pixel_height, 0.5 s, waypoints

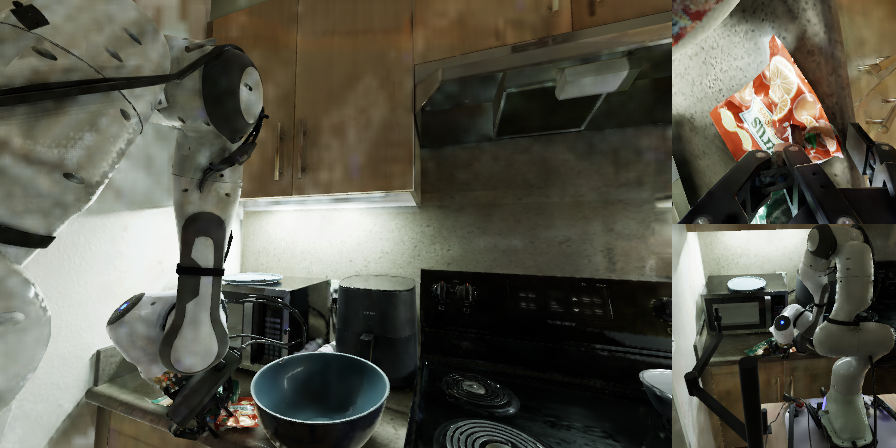R -247 401 628, 33 83 45, -49 56 -67, 39. Camera 423, 0 -7 100, 100 -2 0

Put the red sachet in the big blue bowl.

R221422022500500500461
